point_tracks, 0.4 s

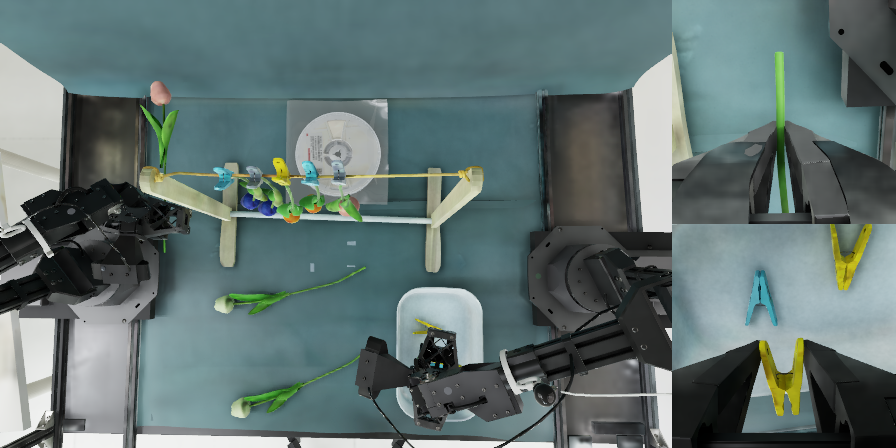R 171 250 820, 17 12 98, 18 -98 9, 21. L -328 10 889, 3 23 97, -100 -2 4, 2. Camera 975, -3 -10 -99
0: (436.6, 381.3, 0.702)
1: (432.1, 379.1, 0.818)
2: (435.8, 355.2, 0.822)
10: (134.7, 213.3, 0.772)
11: (157.6, 229.4, 0.889)
12: (168.9, 229.6, 0.888)

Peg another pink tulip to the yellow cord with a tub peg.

0: (460.4, 363.7, 0.613)
1: (437.9, 367.9, 0.727)
2: (440.0, 342.4, 0.734)
10: (119.2, 242.1, 0.716)
11: (157.7, 246.0, 0.835)
12: (167.7, 242.9, 0.832)
